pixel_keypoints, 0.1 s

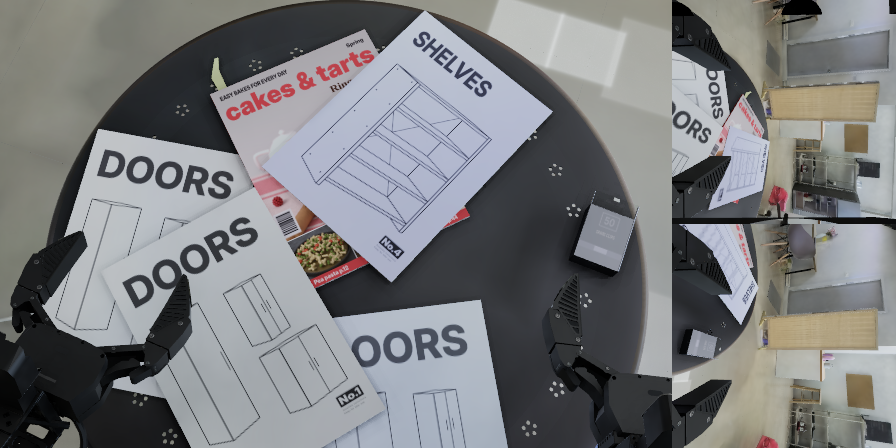R 283 47 809, 10 -82 56, 99 11 -2, 108. L -191 22 831, 38 -76 53, 92 37 -14, 108. Camera 941, 0 -32 -95

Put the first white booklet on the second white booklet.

R800739500720555498850575500
